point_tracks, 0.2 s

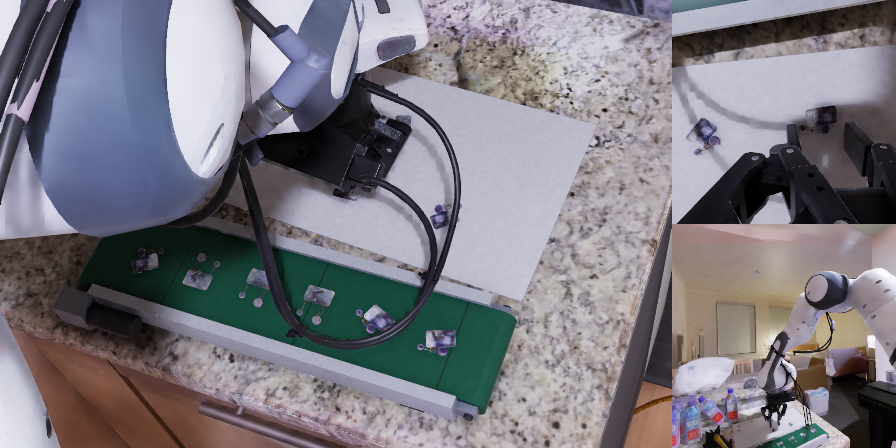R 12 -51 1016, 16 50 85, -85 -36 38, 39. Camera 863, -16 -52 -84
0: (327.7, 90.5, 0.914)
1: (377.0, 180.1, 1.005)
2: (322.5, 158.6, 1.027)

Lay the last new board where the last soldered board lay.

0: (335.6, 69.9, 0.918)
1: (379.6, 168.9, 1.004)
2: (334.1, 137.9, 1.032)
